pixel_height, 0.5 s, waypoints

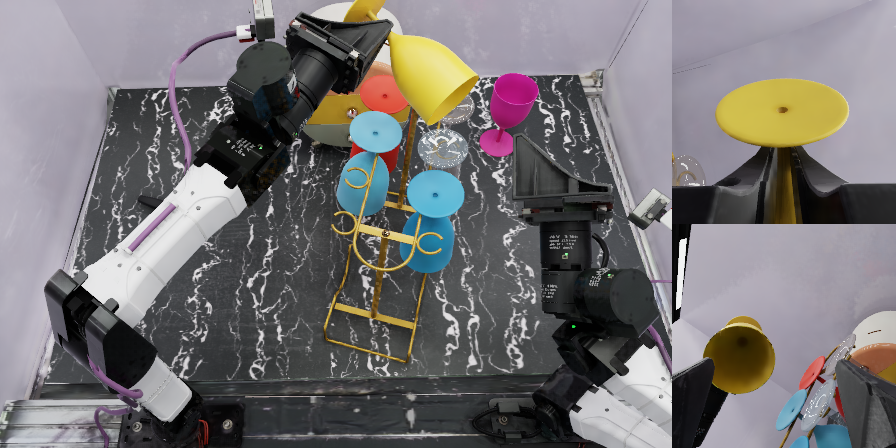R 223 539 416, 1 -44 90, 40 83 40, 91. L 40 473 564, 52 -15 84, 11 -96 -24, 11. Camera 951, -3 86 51, 100 3 0

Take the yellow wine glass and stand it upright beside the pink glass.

R532151414501500500501 L424027462483493486489
